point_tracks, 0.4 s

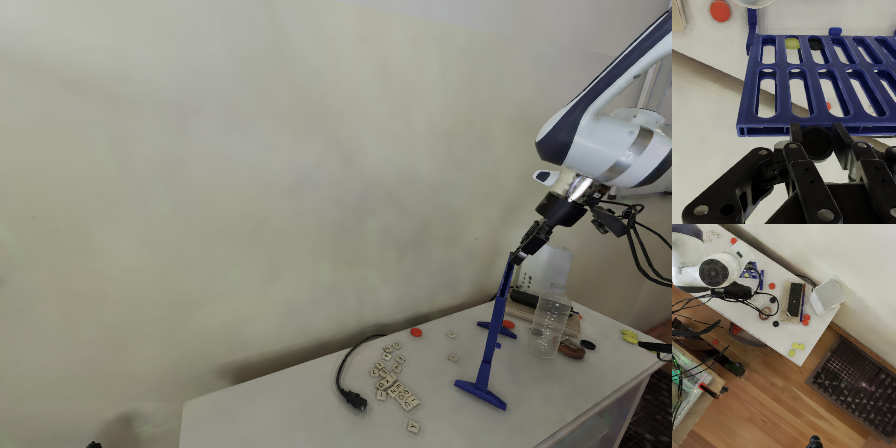R 443 81 657, -35 81 48, -58 22 -78, 30. Camera 539, 1 -95 -30
0: (553.5, 216.8, 0.599)
1: (517.9, 253.9, 0.677)
2: (516.8, 260.4, 0.637)

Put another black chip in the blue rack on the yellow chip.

0: (550.9, 218.3, 0.605)
1: (515.2, 256.1, 0.673)
2: (514.5, 258.8, 0.657)
